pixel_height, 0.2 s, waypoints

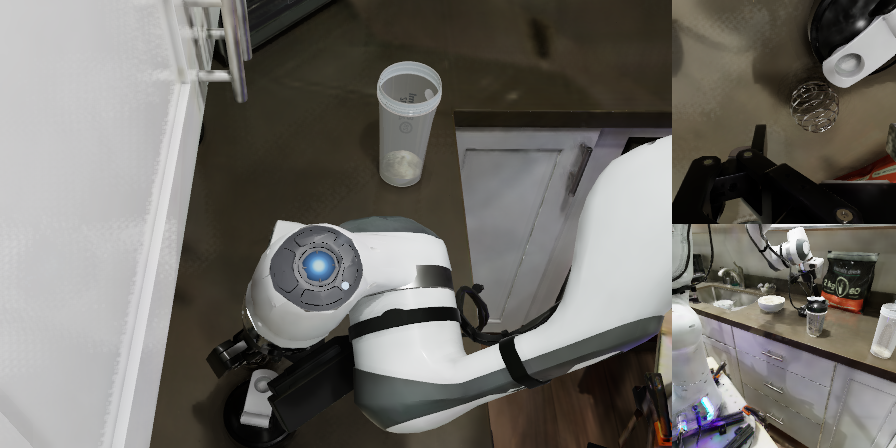R -87 806 425, -21 93 30, -80 1 -59, 87. Camera 906, 0 80 60, 100 0 0

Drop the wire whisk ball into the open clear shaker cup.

R256339097501500500501
